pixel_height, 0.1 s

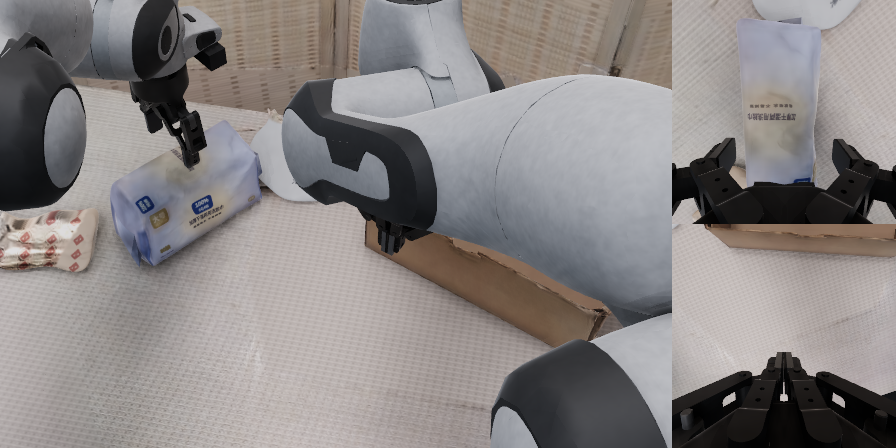R 63 728 591, -1 100 0, 85 0 -53, 1. L -230 833 846, 0 100 0, 66 0 -75, 85. Camera 991, 0 77 64, 100 0 0

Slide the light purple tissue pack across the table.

R392237263500500500499 L174151140500499500500
